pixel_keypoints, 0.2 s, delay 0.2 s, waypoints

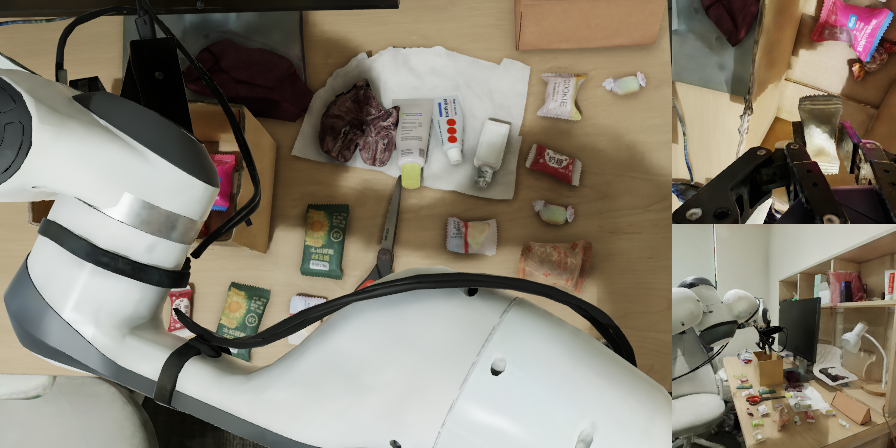R -231 -76 757, -6 -7 100, 18 98 8, 30. Camera 868, -15 -17 -97

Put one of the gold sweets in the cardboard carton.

R250386498278355499288432499
